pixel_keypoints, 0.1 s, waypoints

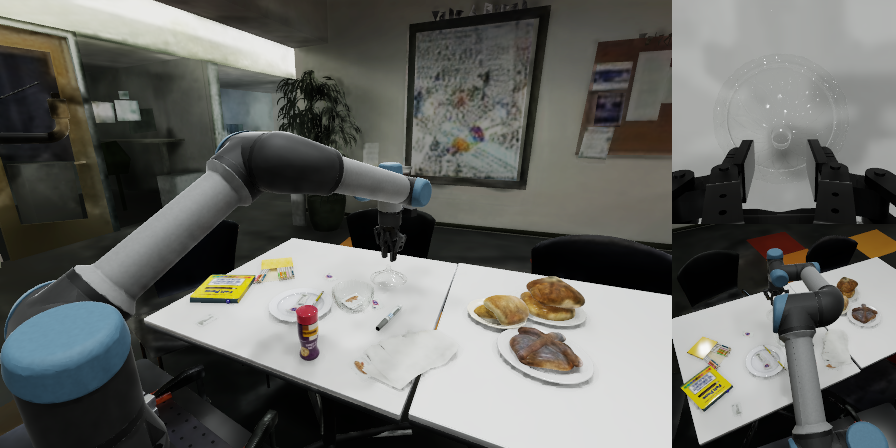R 178 102 1111, 3 96 29, 56 23 -80, 33. Camera 527, -3 -96 -29

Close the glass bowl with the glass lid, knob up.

R553506508548554504557560511
